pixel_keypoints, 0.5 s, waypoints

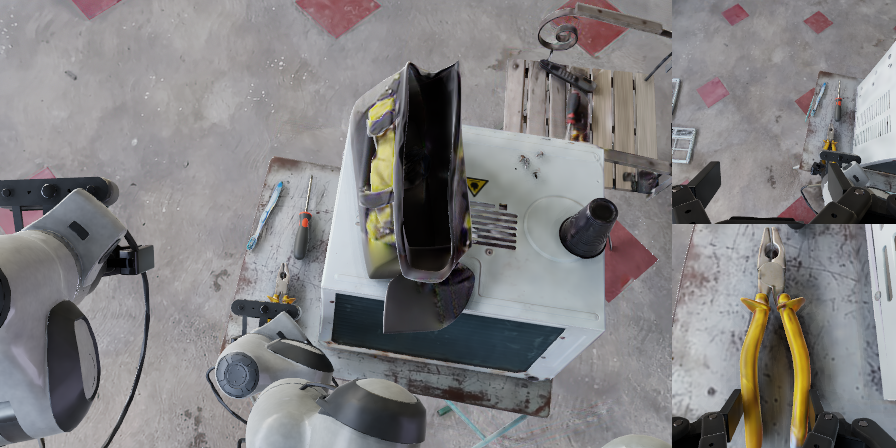R -118 231 1456, 10 1 100, 99 10 -10, 58. L -288 37 917, 0 -7 100, 100 -3 0, 88. Camera 1438, 0 -41 -91

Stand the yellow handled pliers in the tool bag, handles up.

R424683461427667463447670466
